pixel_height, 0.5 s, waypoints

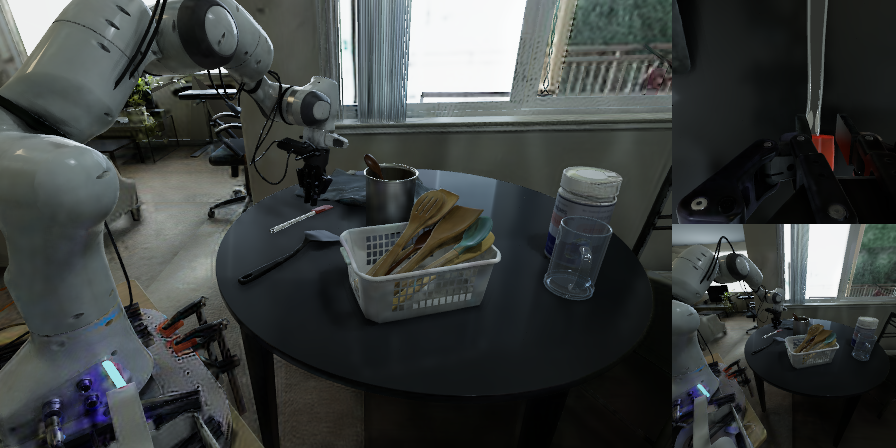R -92 449 1035, -18 97 -14, -70 -3 71, 26. Camera 499, -2 46 89, 100 3 0

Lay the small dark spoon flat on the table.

R333169163521432484499
